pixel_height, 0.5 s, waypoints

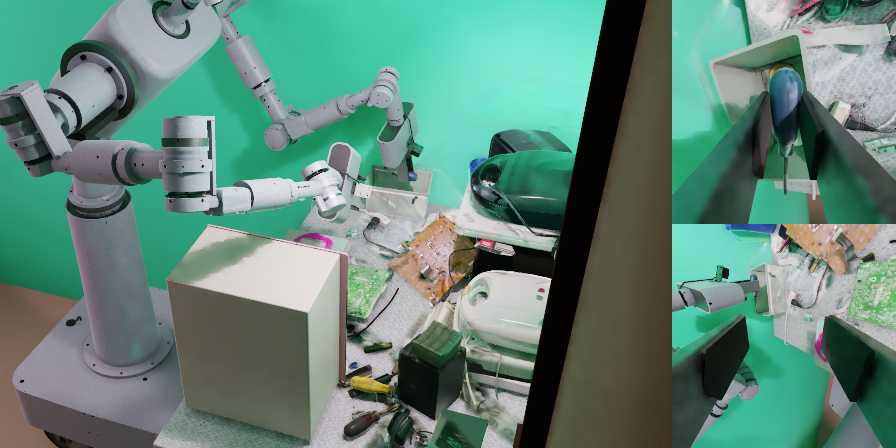R 42 1028 1525, 27 64 72, -22 77 -60, 60. L 179 1163 1813, 19 97 16, -42 23 -88, 21. Camera 1293, 0 59 81, 100 0 0

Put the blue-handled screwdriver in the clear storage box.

R356193266500500500500 L407190059509501491494
